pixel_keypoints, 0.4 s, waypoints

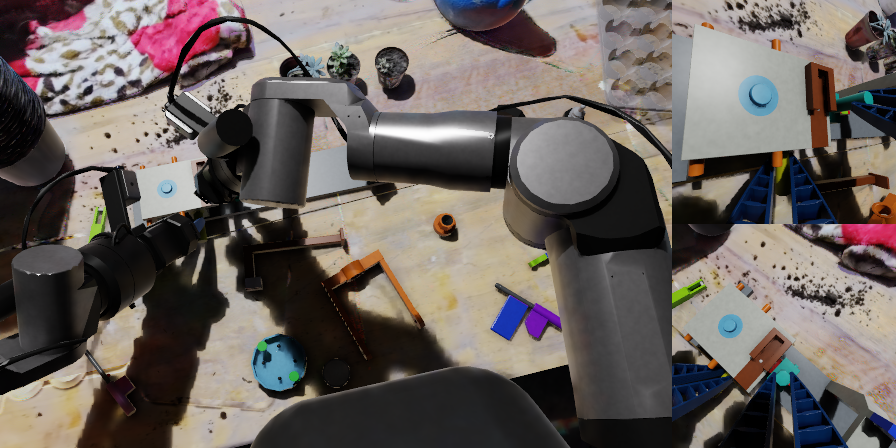R -162 -76 809, -40 1 92, 56 -79 26, 13. L -211 2 836, 30 -35 89, 84 -34 -42, 13. Camera 841, 0 -31 -95

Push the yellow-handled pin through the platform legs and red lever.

R410408500385430502393415498 L312544501366495504355501498
